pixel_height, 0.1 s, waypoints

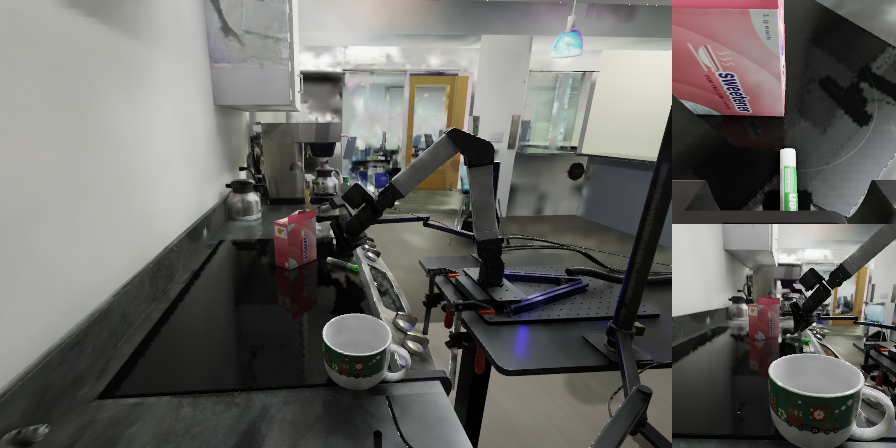R 25 395 979, -57 69 44, 62 1 78, 43. Camera 441, 0 29 96, 100 0 0

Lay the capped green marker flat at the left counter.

R344262017500497497501
